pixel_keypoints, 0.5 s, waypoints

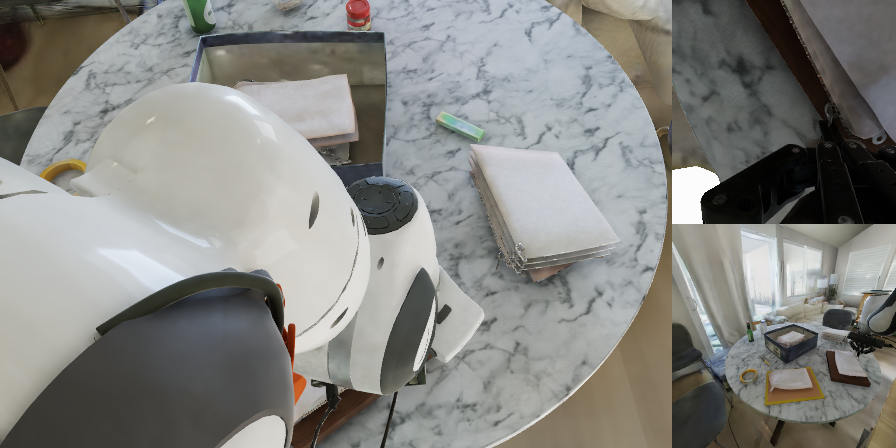R 98 167 861, 18 54 82, -3 -83 55, 1. Camera 869, -9 -55 -83

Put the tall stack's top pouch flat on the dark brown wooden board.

R570632504581704504579685501
